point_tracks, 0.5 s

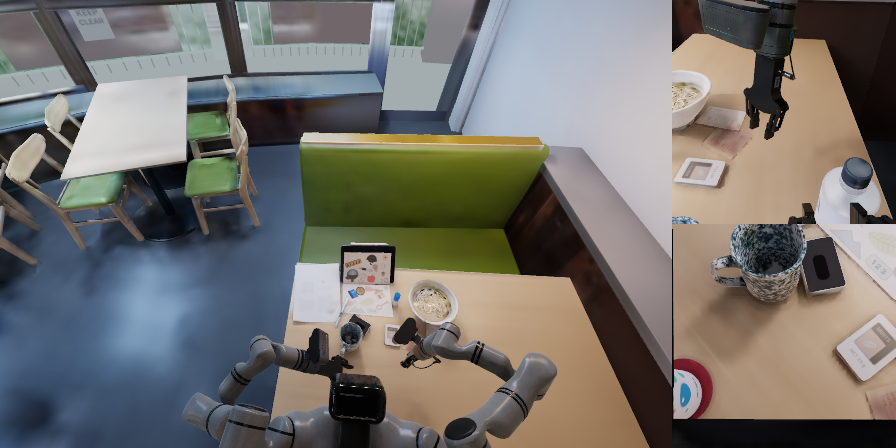R 259 493 1128, -15 54 83, 69 -54 48, 33. L 42 487 1007, 75 44 50, 0 75 -66, 35. Camera 1288, 2 -64 -76
0: (419.2, 352.7, 1.029)
1: (402.6, 364.7, 1.115)
2: (411.1, 353.7, 1.141)
10: (320.4, 366.1, 0.947)
11: (349.2, 383.0, 0.989)
12: (348.8, 364.8, 1.025)

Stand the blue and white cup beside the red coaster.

0: (419.2, 352.7, 1.029)
1: (402.5, 364.8, 1.115)
2: (411.1, 353.7, 1.141)
10: (316.2, 346.7, 0.995)
11: (340.1, 362.3, 1.053)
12: (338.3, 345.9, 1.089)
